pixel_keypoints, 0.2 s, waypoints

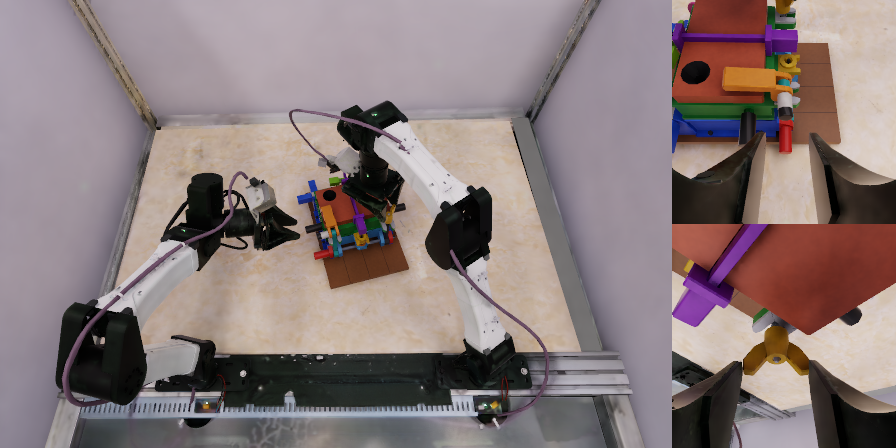R 112 -36 929, 4 53 85, 55 -72 42, 49. L -91 8 880, 95 -9 30, 24 81 -53, 32. Camera 945, -3 -49 -87

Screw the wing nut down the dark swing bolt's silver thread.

R554428505545483514553473493 L402513500461522498456489502
